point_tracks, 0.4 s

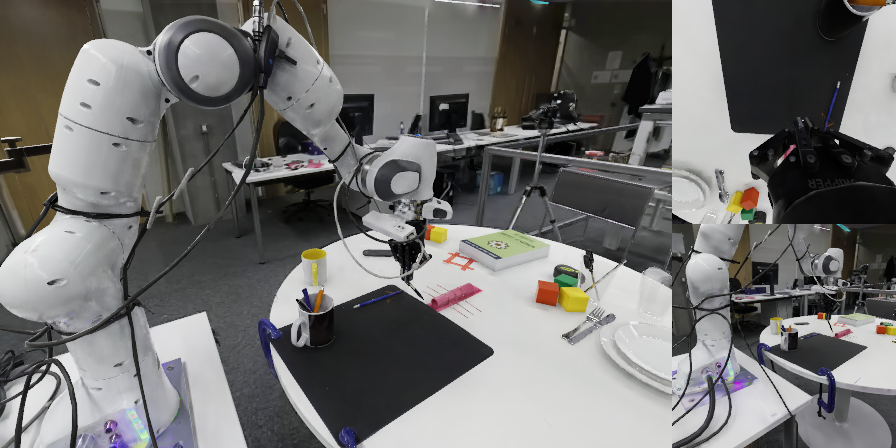R 176 131 846, 0 93 37, -56 -31 77, 7. Camera 578, -3 -93 -36
0: (410.2, 232.2, 0.801)
1: (410.3, 278.5, 0.835)
2: (402.7, 274.0, 0.856)

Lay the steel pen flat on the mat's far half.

0: (406.6, 253.7, 0.820)
1: (406.8, 297.8, 0.855)
2: (401.7, 293.9, 0.872)
